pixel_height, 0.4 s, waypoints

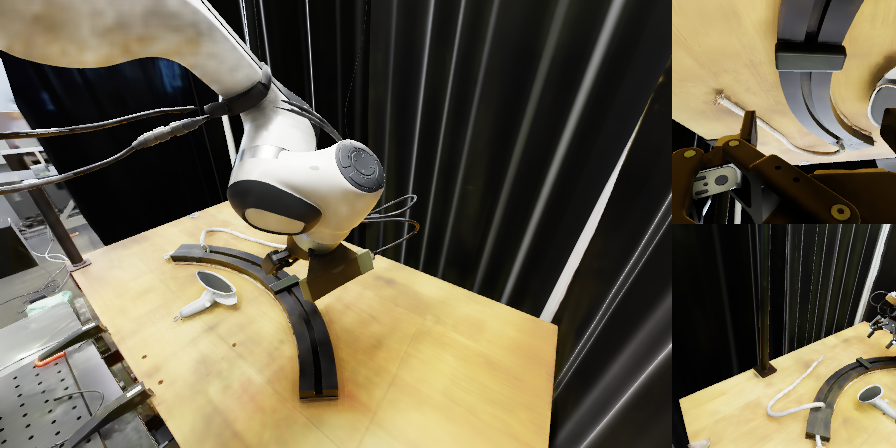R -102 352 465, -38 78 50, -79 1 -61, 88. Camera 480, -1 49 87, 100 3 0

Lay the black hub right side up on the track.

R290263129501500503500
